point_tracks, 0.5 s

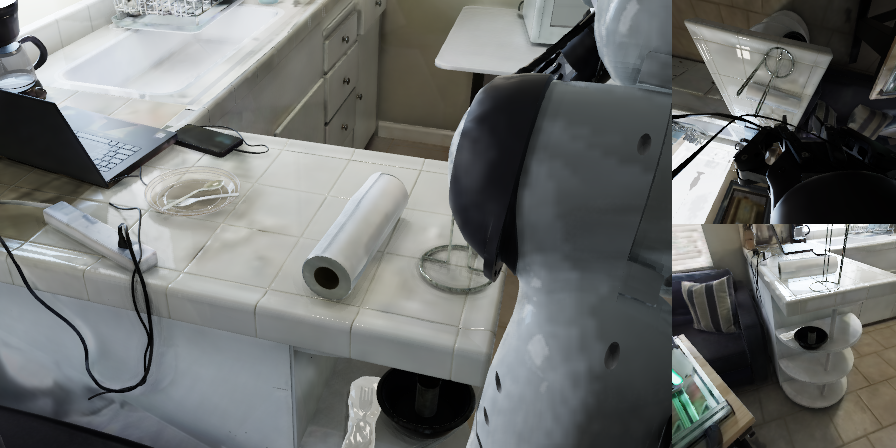R 238 -127 931, -49 58 65, -17 67 -72, 49. Camera 1037, 0 -84 -55
0: (585.2, 59.5, 0.852)
1: (518.6, 111.5, 0.956)
2: (519.4, 142.3, 0.906)

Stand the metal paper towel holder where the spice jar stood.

0: (588.9, 45.8, 0.908)
1: (522.7, 93.6, 1.011)
2: (514.8, 115.3, 0.958)
